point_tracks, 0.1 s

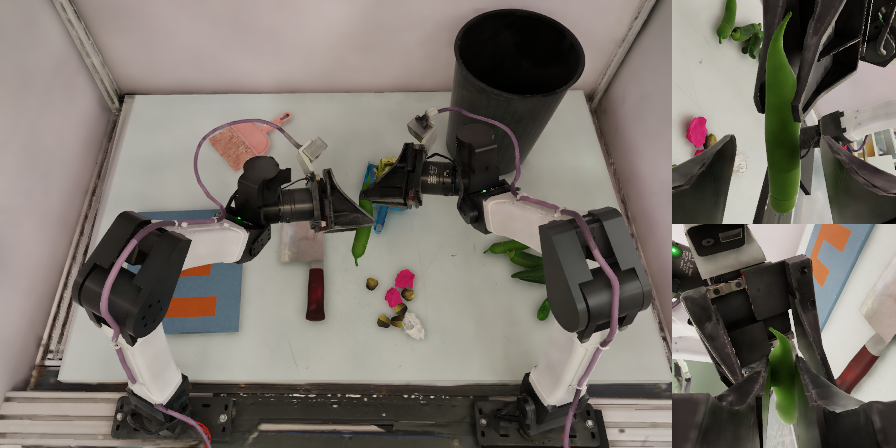R 57 -53 930, -96 -9 25, 23 23 95, 16. L 47 -7 929, 98 -9 18, 17 -9 -98, 61. Camera 968, -2 -51 -86
0: (439.0, 198.6, 0.899)
1: (367.1, 190.4, 0.913)
2: (370.6, 196.3, 0.946)
10: (294.4, 226.4, 0.907)
11: (368.8, 217.8, 0.889)
12: (358.5, 222.1, 0.968)

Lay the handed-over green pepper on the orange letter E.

0: (438.2, 198.0, 0.904)
1: (367.1, 191.4, 0.920)
2: (368.7, 194.5, 0.940)
